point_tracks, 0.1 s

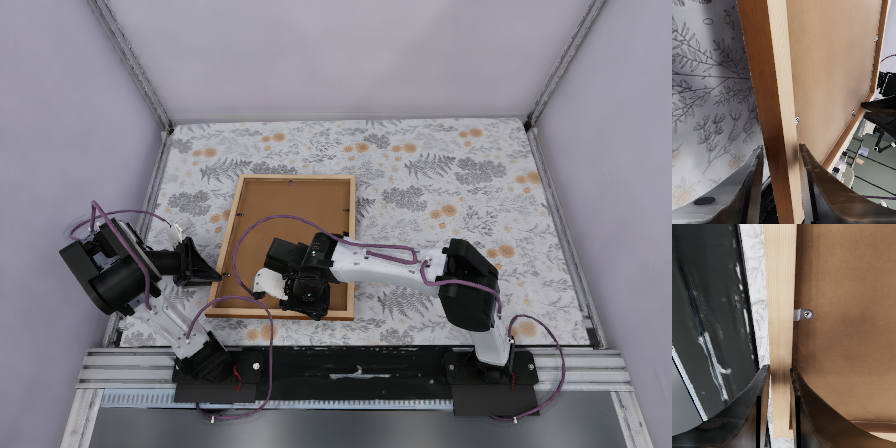R -48 196 885, -25 61 75, 4 -77 63, 15. L -292 127 961, 81 6 58, 55 -42 -72, 26. Camera 959, -2 -49 -87
0: (327.0, 285.8, 0.795)
1: (313.7, 319.8, 0.874)
2: (314.9, 305.2, 0.897)
10: (161.4, 277.8, 0.891)
11: (217.8, 273.7, 0.944)
12: (211.5, 279.9, 0.977)

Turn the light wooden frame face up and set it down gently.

0: (326.9, 286.2, 0.796)
1: (313.5, 316.5, 0.881)
2: (314.1, 308.2, 0.893)
10: (161.2, 277.2, 0.891)
11: (218.3, 272.8, 0.941)
12: (210.4, 280.0, 0.982)
